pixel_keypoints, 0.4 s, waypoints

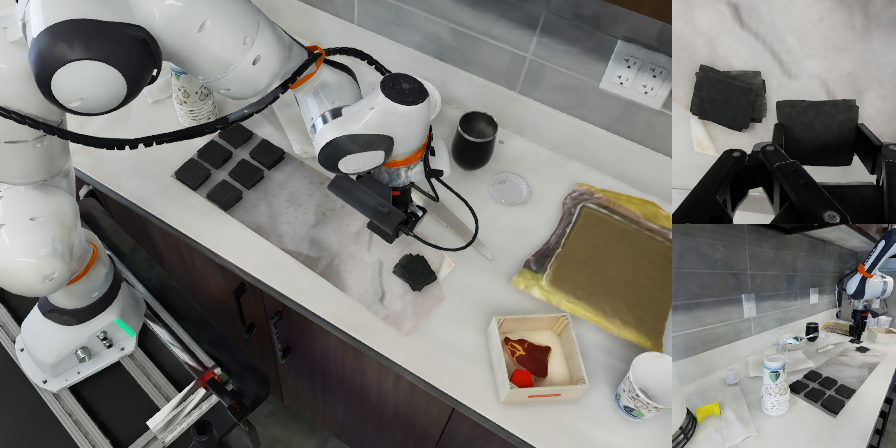R 93 -1 1169, -1 56 83, -75 -55 36, 54. Camera 1043, 0 -57 -82

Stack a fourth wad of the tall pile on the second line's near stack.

R550441497554509502540494490
